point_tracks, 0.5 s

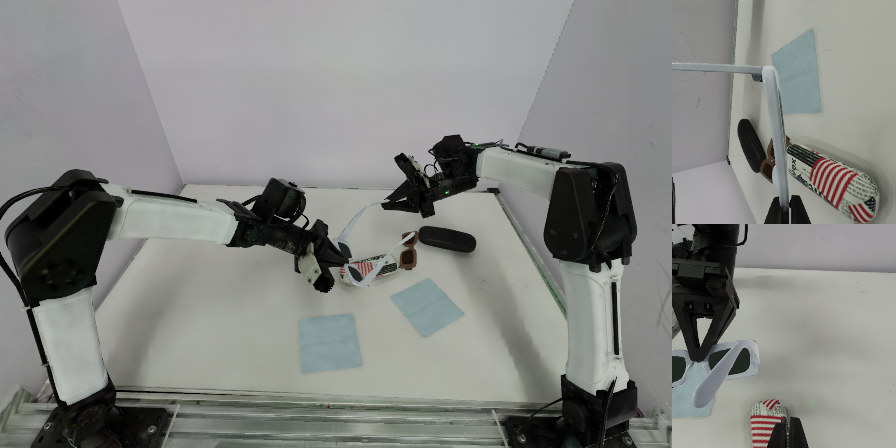R 119 -44 737, -94 33 12, -12 -62 77, 0. L 14 77 686, 84 40 37, -53 75 40, 3. Camera 656, 1 -76 -65
0: (439.4, 186.9, 0.722)
1: (389.2, 207.4, 0.729)
2: (387.1, 202.3, 0.745)
10: (292.4, 239.0, 0.641)
11: (339.6, 264.1, 0.691)
12: (345.4, 256.5, 0.681)

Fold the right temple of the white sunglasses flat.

0: (421.0, 180.0, 0.728)
1: (373.3, 202.6, 0.721)
2: (370.3, 197.7, 0.736)
10: (293.2, 236.4, 0.638)
11: (342.7, 260.4, 0.682)
12: (347.5, 253.9, 0.673)
